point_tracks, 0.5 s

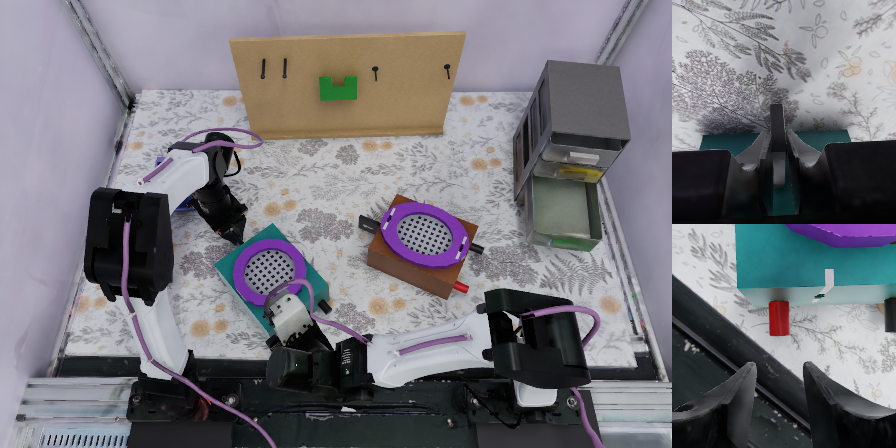R -72 227 915, -46 -18 87, 78 -55 30, 36. L -213 26 1057, -2 45 89, 75 -58 31, 10. Camera 972, -2 -50 -87
0: (325.8, 378.5, 0.810)
1: (283.9, 358.8, 0.906)
2: (308.7, 339.5, 0.923)
10: (224.1, 208.9, 0.950)
11: (240.1, 231.9, 1.061)
12: (228.4, 240.5, 1.052)

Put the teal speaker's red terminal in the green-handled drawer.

0: (314.3, 366.6, 0.848)
1: (274.8, 349.5, 0.943)
2: (298.4, 330.8, 0.960)
10: (224.0, 208.9, 0.950)
11: (238.1, 233.4, 1.060)
12: (230.4, 239.0, 1.054)
